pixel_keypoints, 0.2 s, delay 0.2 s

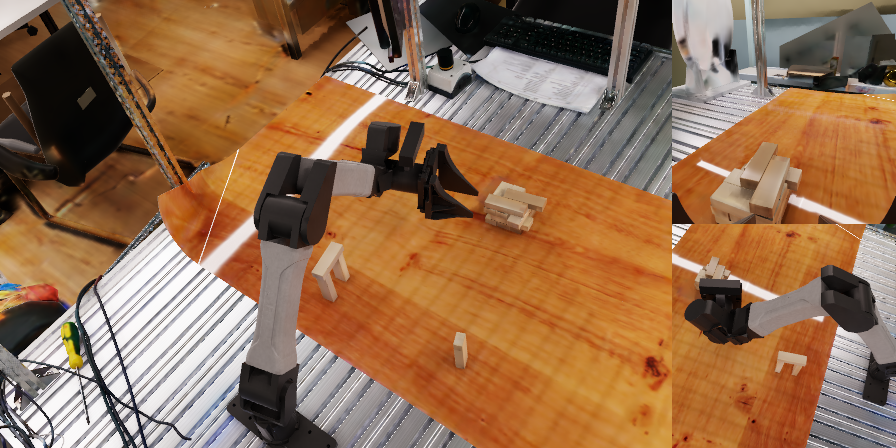R 249 -39 1228, 95 17 -26, -30 75 -59, 53. Camera 1002, -19 -64 -74

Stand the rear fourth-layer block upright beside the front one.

R572441509638437504631476508
